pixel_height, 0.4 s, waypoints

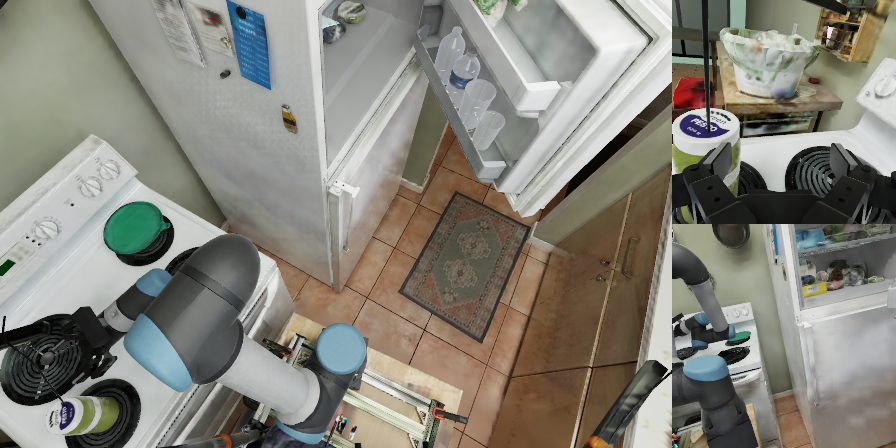R -625 879 79, -75 29 -60, -65 -14 74, 85. Camera 1074, 0 89 45, 100 0 0

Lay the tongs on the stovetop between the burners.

R111303130566510474501
